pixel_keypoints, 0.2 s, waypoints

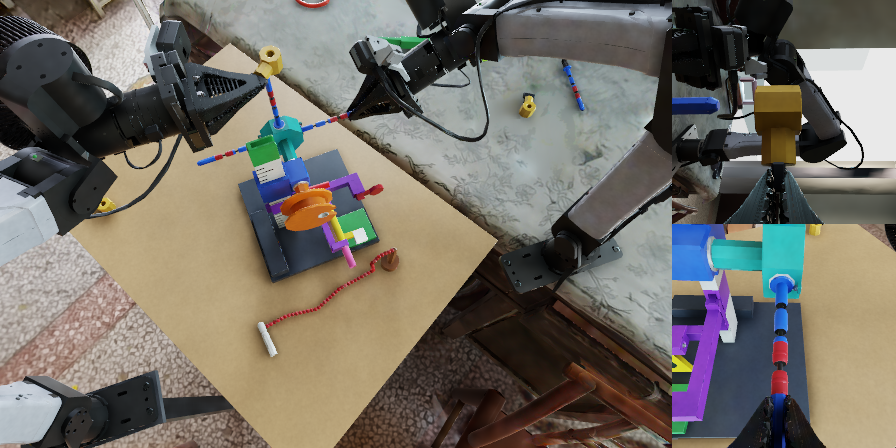R 30 -175 653, -80 46 37, -35 -88 33, 7. L -98 -158 477, 94 -33 13, 1 -34 -94, 5. Camera 709, -2 -37 -93

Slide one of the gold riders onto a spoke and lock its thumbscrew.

R586265500521342501516326499 L311341505412286501416303493
